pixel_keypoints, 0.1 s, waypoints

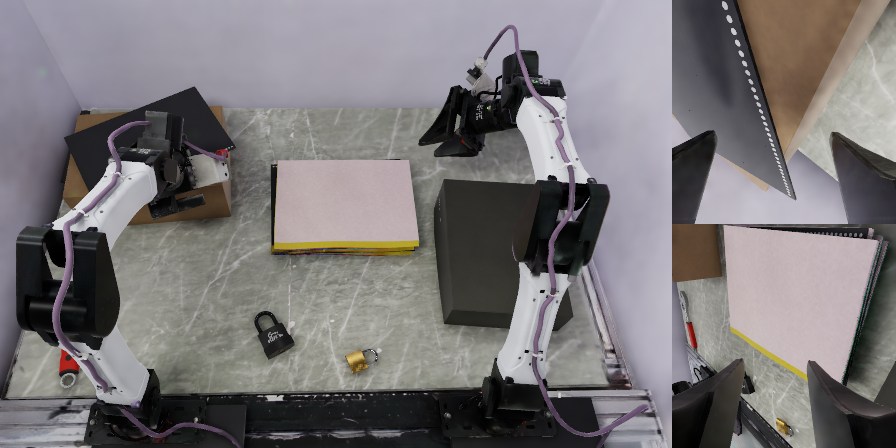R 189 -157 1015, -71 4 70, 67 32 67, 48. L -355 -81 1021, -19 -3 98, 26 96 8, 86. Camera 971, 2 -52 -85

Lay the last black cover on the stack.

R656367495592371505612388499 L310435501328484500313401502
